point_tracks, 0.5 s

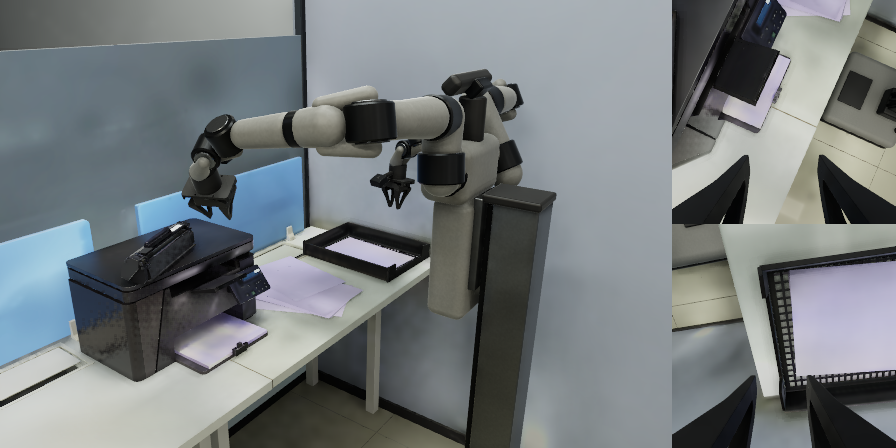R 191 -63 1885, -6 96 29, -70 -25 68, 31. L -254 -22 1261, 10 64 76, 98 7 -19, 42. Base. Camera 836, 0 -94 -34
0: (397.8, 168.6, 1.850)
1: (400.5, 206.5, 1.868)
2: (388.5, 203.0, 1.902)
10: (204.6, 174.9, 1.170)
11: (233.1, 214.8, 1.255)
12: (206.3, 212.8, 1.267)
base: (0.000, 0.000, 0.000)

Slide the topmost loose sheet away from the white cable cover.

0: (397.8, 168.5, 1.850)
1: (400.5, 206.4, 1.868)
2: (388.6, 202.9, 1.902)
10: (204.5, 175.1, 1.170)
11: (232.6, 214.9, 1.255)
12: (206.6, 213.0, 1.267)
base: (0.025, -0.001, -0.002)
